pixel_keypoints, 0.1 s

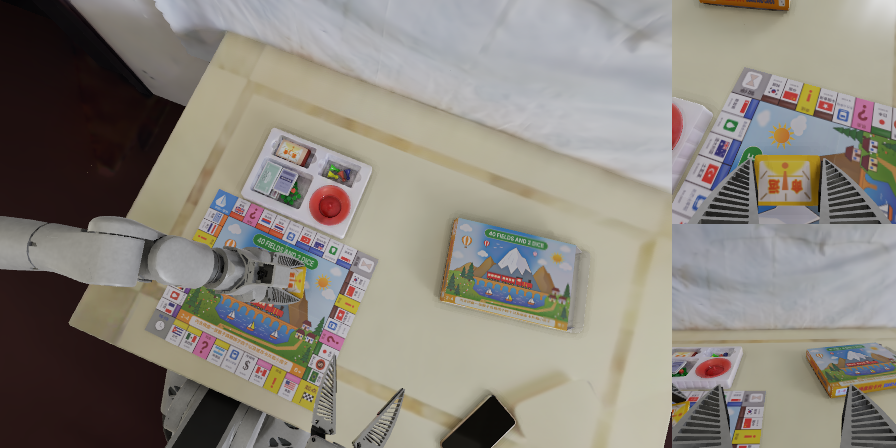R 53 269 629, 40 -77 50, 91 41 -9, 119. L -90 128 795, 48 23 85, -11 97 -20, 66. Camera 878, 0 -19 -98

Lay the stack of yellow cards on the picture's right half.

R503838500494701500567756500 L427597498457633498466580495
